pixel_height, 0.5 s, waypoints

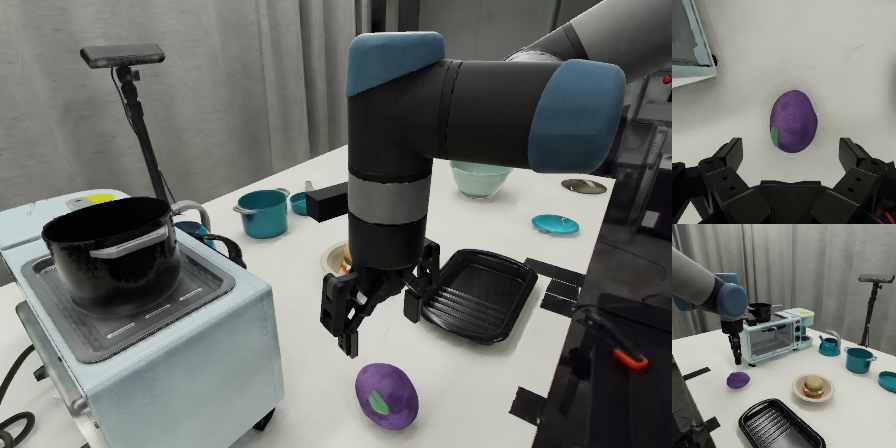R 45 311 330, 0 100 0, 83 0 56, 85. Camera 442, -1 46 89, 100 3 0

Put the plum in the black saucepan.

R384337121500500499501
